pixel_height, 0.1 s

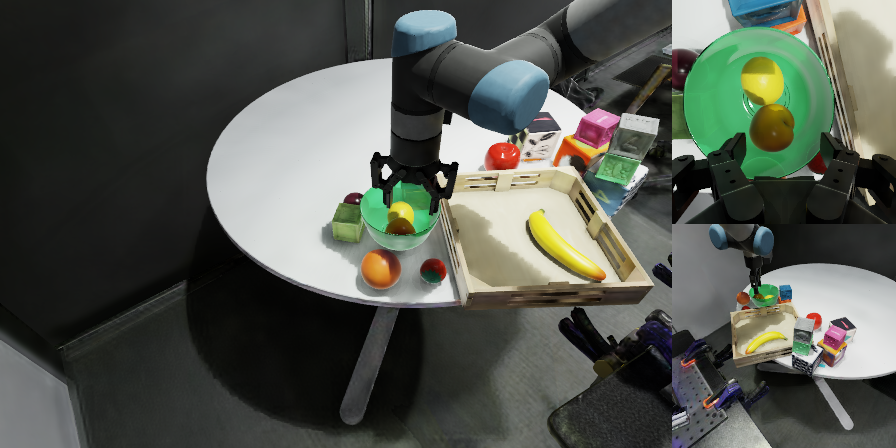R 93 472 502, 0 100 0, 95 0 -32, 66. Camera 587, -6 71 70, 100 8 0

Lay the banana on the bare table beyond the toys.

R470196131500473500494
